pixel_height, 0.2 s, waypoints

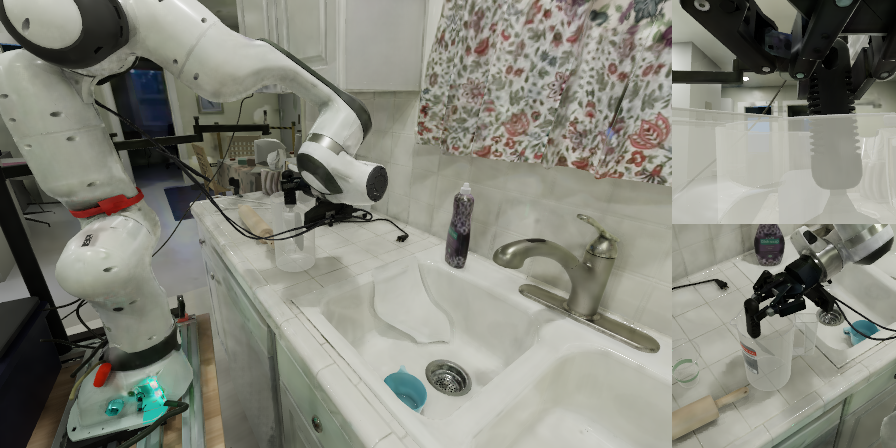R -128 218 835, -61 19 77, 79 3 62, 34. Camera 658, 0 38 93, 100 0 0

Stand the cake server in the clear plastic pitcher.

R287189423497500494517
